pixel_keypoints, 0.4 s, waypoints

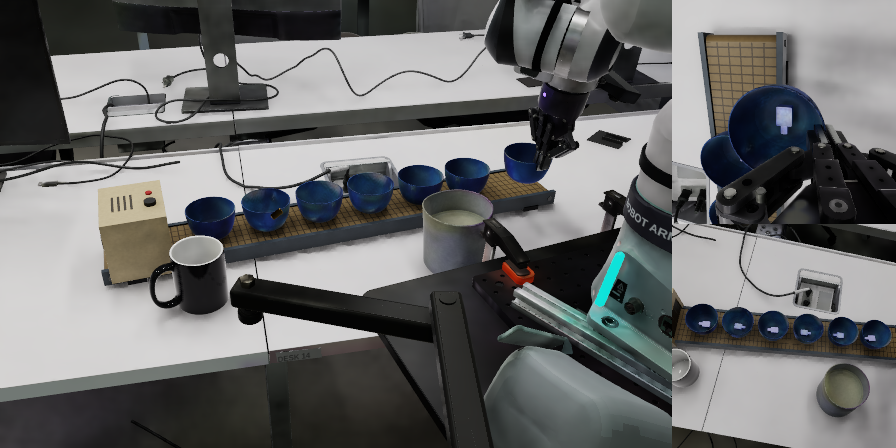R 366 -108 1148, -5 74 67, 30 65 -70, 4. Camera 667, 0 -84 -54

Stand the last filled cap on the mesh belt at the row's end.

R710308551690388545695395549
